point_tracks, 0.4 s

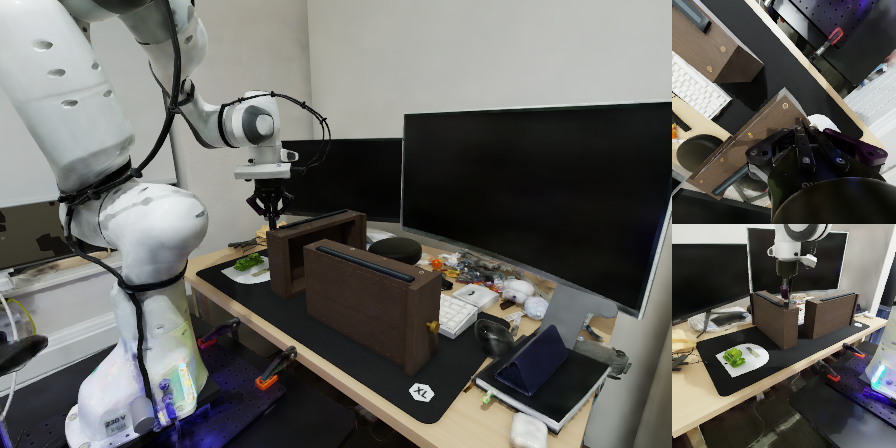R -177 3 945, 3 96 28, -100 2 3, 6. Camera 488, -3 -96 -29
0: (269.2, 182.6, 0.911)
1: (277.5, 224.9, 0.945)
2: (268.3, 225.1, 0.945)

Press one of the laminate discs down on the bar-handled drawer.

0: (269.5, 184.5, 0.916)
1: (276.9, 226.4, 0.950)
2: (269.9, 226.6, 0.951)
